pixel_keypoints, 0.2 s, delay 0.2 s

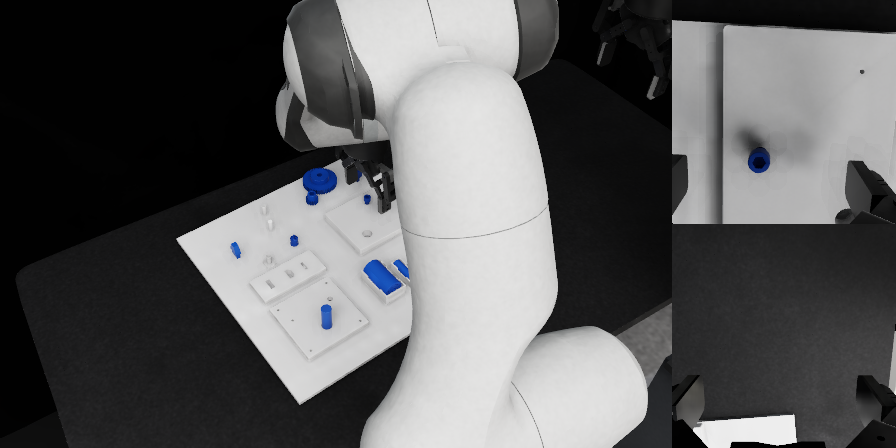R 411 -208 981, 1 69 72, 50 62 -60, 85. L 54 -52 1199, 6 68 73, 58 57 -58, 85. Camera 884, -2 -69 -73

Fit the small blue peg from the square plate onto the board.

L532371506550478505512426506
